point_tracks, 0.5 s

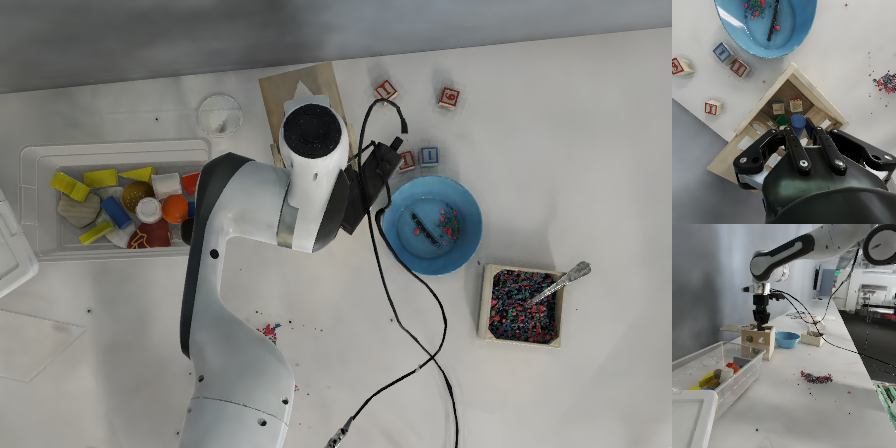R -27 -72 1170, 0 10 99, -55 83 -9, 28. Camera 1301, 0 -7 -100
0: (317.6, 167.0, 1.051)
1: (327.5, 168.2, 1.172)
2: (311.3, 192.5, 1.168)

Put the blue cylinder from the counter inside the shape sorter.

0: (320.1, 167.2, 1.065)
1: (325.0, 172.6, 1.185)
2: (318.3, 182.6, 1.184)
